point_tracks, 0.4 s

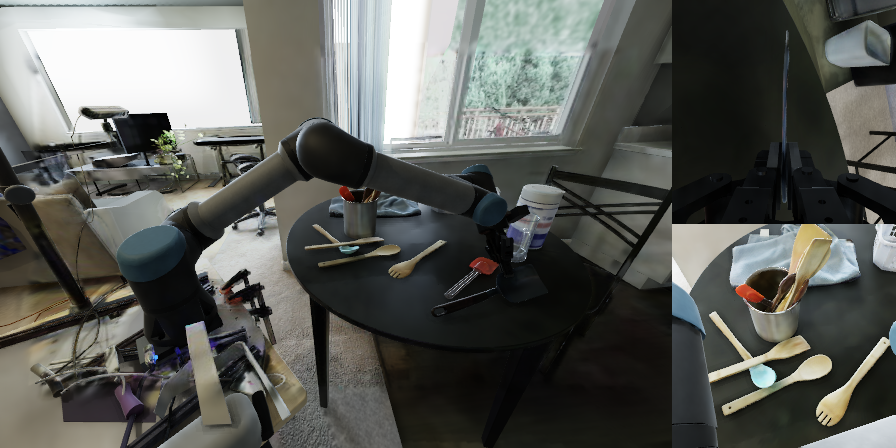R 453 122 647, 11 95 -30, -22 -27 -94, 3. Camera 496, -3 -89 -46
0: (492.4, 226.9, 0.683)
1: (504.3, 270.2, 0.658)
2: (508.1, 269.4, 0.636)

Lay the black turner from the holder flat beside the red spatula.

0: (493.2, 230.9, 0.682)
1: (504.9, 274.4, 0.656)
2: (508.4, 273.8, 0.638)
